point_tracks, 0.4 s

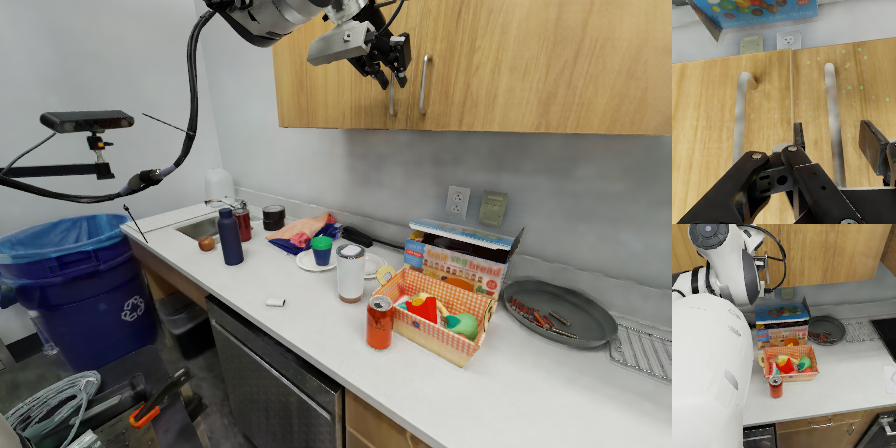R 124 -306 576, 57 38 73, -69 -26 67, 44. Camera 531, -2 -93 -38
0: (366.5, 31.4, 0.488)
1: (406.3, 80.6, 0.554)
2: (381.5, 83.5, 0.597)

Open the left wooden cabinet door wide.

0: (365.1, 33.0, 0.489)
1: (404.9, 82.0, 0.555)
2: (380.1, 84.8, 0.598)
